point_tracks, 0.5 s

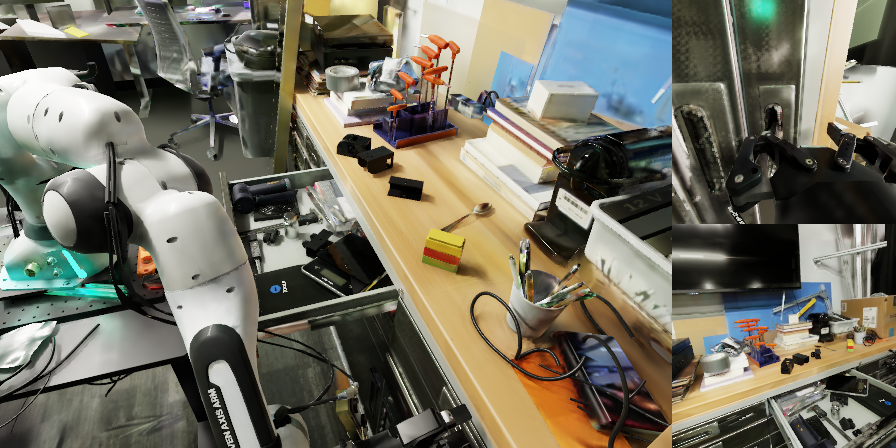R 195 291 576, 92 -38 8, -23 -71 -66, 84. Camera 859, 0 -78 -63
0: (394.8, 457.3, 0.566)
1: (469.8, 435.3, 0.610)
2: (469.3, 408.3, 0.541)

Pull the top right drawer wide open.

0: (397.2, 459.2, 0.565)
1: (472.8, 436.6, 0.608)
2: (472.0, 410.5, 0.538)
